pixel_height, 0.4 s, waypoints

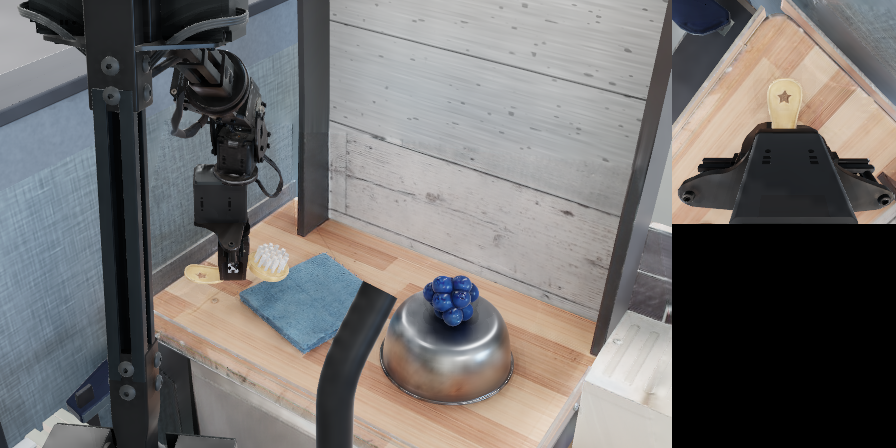R -95 467 641, -7 100 5, -10 -6 99, 19. Camera 522, 0 55 83, 100 0 0

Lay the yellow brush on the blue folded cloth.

R299255056497534495481
